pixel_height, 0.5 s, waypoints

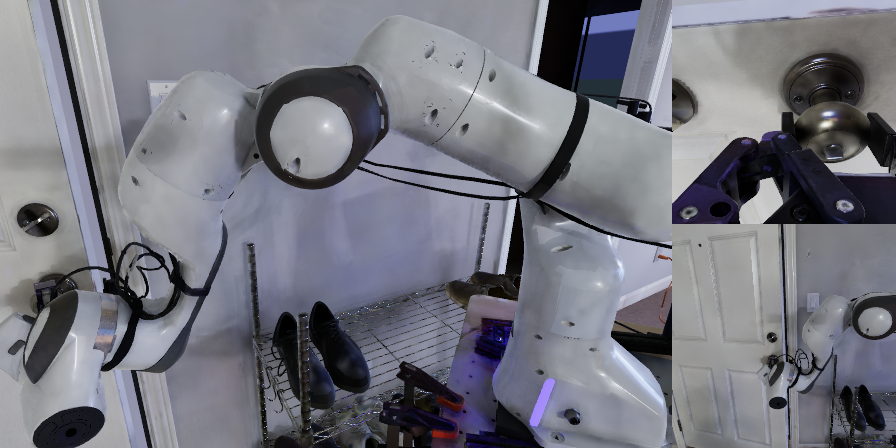R -520 367 610, -63 -4 78, -9 100 -3, 54. Camera 471, 0 34 94, 100 0 0

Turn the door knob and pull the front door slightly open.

R039309106497503512460
